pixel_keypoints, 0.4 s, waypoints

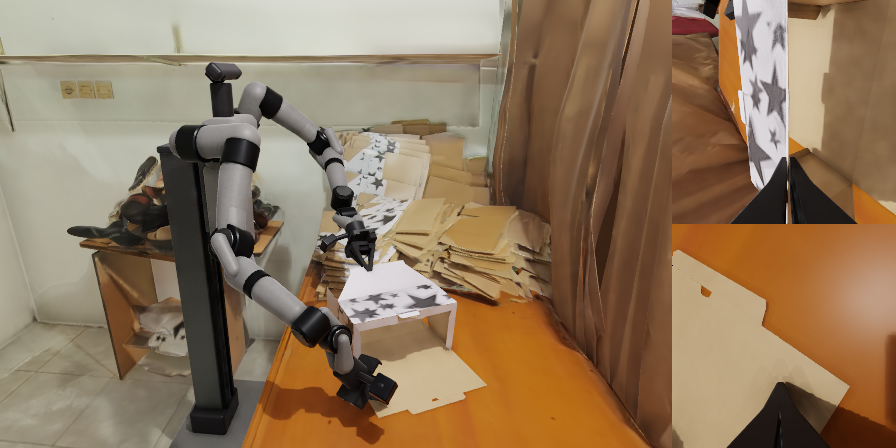R 102 380 905, 65 68 34, -55 73 -40, 0. L 86 116 1113, 26 81 -52, -20 57 79, 2. Camera 681, 0 -94 -34

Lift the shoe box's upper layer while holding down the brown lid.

R511717501549758502544770502 L520508500533565497534561503
